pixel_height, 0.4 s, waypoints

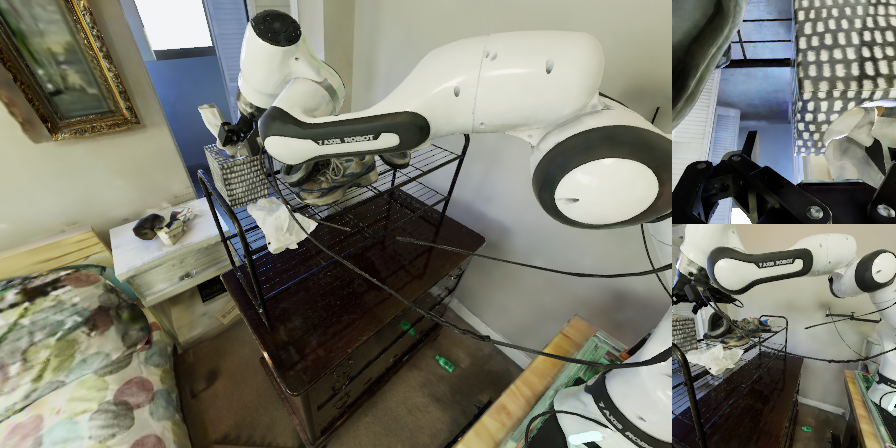R -219 289 649, -40 74 54, -81 -1 -59, 88. Camera 742, 0 65 76, 100 0 0

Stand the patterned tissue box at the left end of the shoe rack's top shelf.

R256124525499500499500
